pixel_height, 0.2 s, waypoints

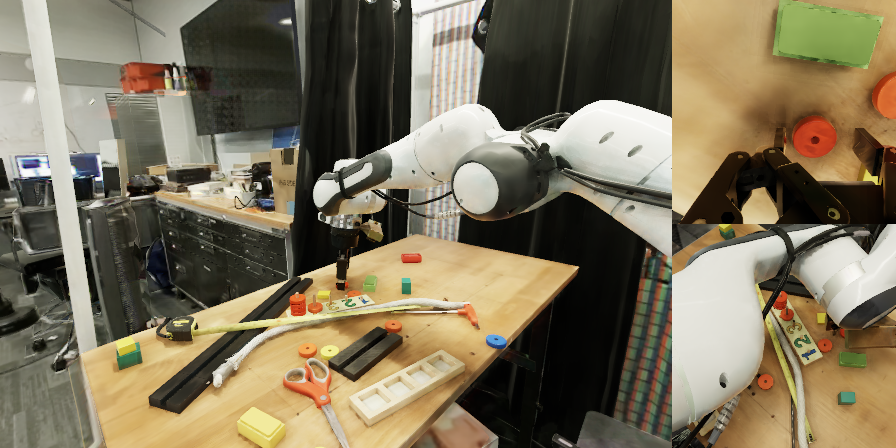R 1 392 893, -8 100 -2, -8 -2 -100, 57. Camera 406, -1 24 97, 100 4 0

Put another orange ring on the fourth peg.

R341284009502500501496
